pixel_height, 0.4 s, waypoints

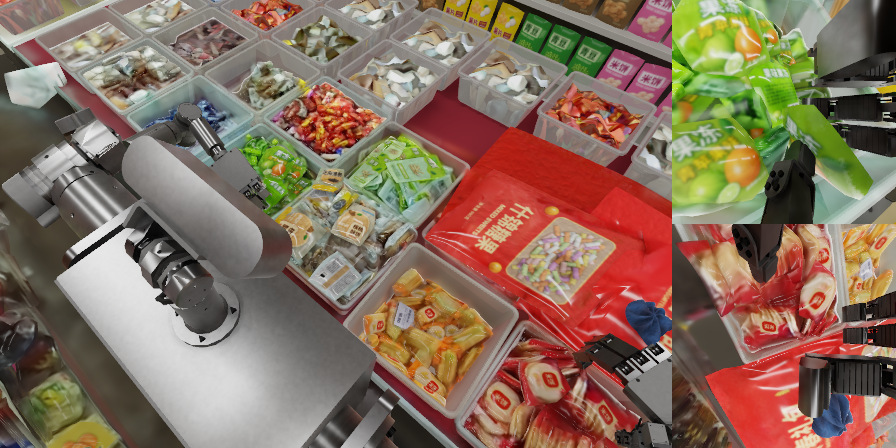R 489 759 127, -1 100 -2, -8 -2 -100, 102, tips -59 -39 150, -92 -153 147, -68 -175 144, -6 -90 65. L -242 904 647, -3 98 18, 88 11 -46, 7, tips -57 96 113, -58 118 116, -25 115 108, -11 105 32. Camera 1009, 0 84 54, 100 0 0

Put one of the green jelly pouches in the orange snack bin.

R615399250500499499503t500500500i500500500m500500500r500500500 L244176226500500499497t500500500i500500500r500500500
